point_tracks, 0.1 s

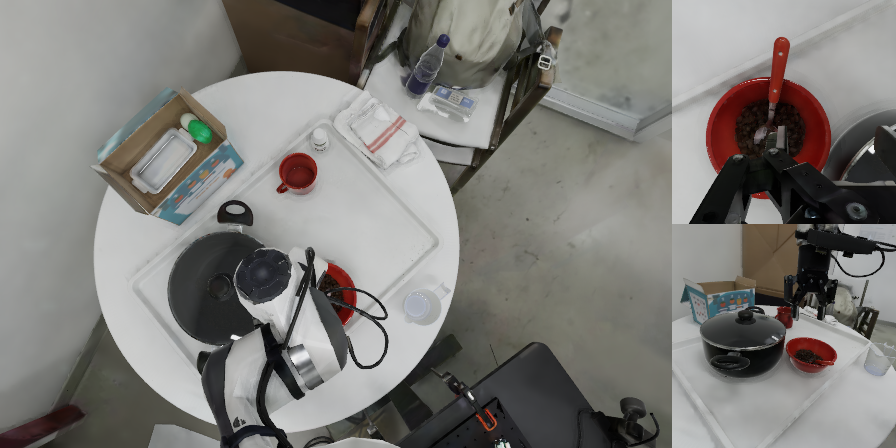R -75 189 781, 3 39 92, -96 27 -8, 70. Camera 981, 0 -18 -98
0: (289.2, 308.3, 0.671)
1: (319.8, 313.8, 0.785)
2: (275.6, 326.8, 0.778)

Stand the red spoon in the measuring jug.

0: (319.8, 317.6, 0.689)
1: (344.2, 331.0, 0.796)
2: (303.2, 336.1, 0.794)
